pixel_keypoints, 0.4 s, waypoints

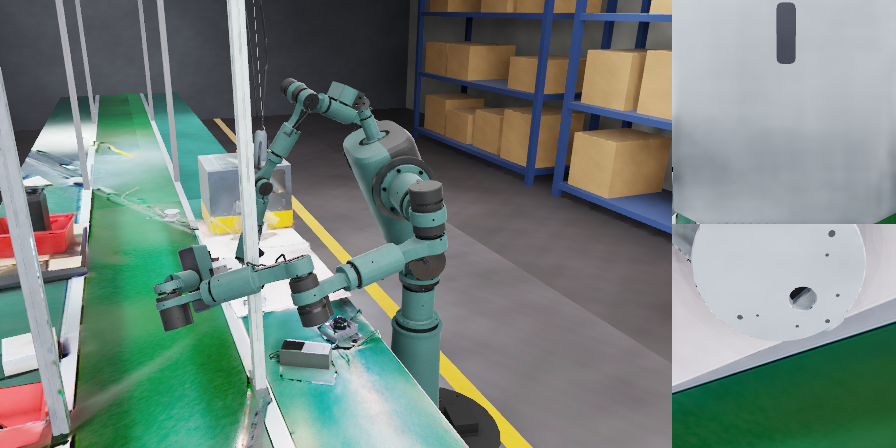R -299 138 1873, -30 89 35, -9 34 -94, 86. L -301 125 1512, 20 -3 98, 29 96 -3, 59. Base. Head 6 63. Camera 860, 0 -94 -34

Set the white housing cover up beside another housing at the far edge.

R416515500410554502402576498 L371574511390539505386520489 B500500500 E500500
